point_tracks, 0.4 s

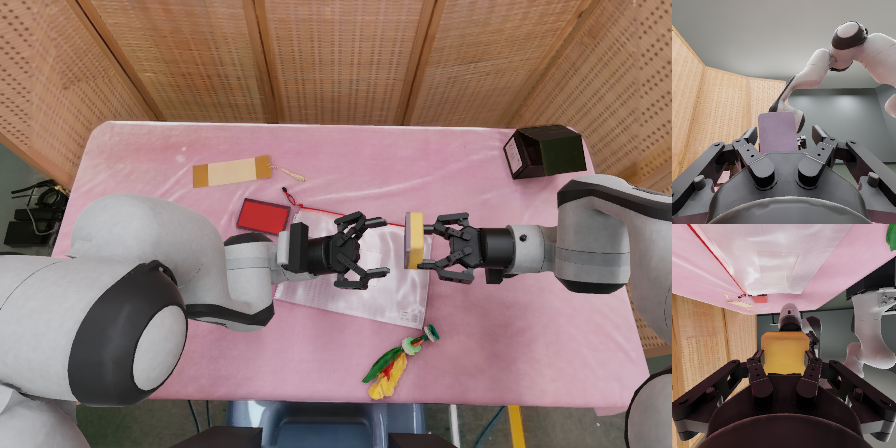R 162 43 697, -99 -1 16, -8 90 -43, 57. L 87 40 666, 87 -18 -45, 0 93 -37, 85. Camera 862, 1 -37 -93
0: (487.5, 247.9, 0.679)
1: (420.8, 228.3, 0.714)
2: (421.7, 265.6, 0.681)
10: (327.1, 255.1, 0.721)
11: (385.3, 274.2, 0.647)
12: (382.7, 219.3, 0.686)

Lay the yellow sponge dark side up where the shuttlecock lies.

0: (480.4, 248.6, 0.681)
1: (414.3, 233.6, 0.699)
2: (416.2, 262.8, 0.675)
10: (327.2, 255.1, 0.721)
11: (385.3, 274.2, 0.647)
12: (382.8, 219.3, 0.686)
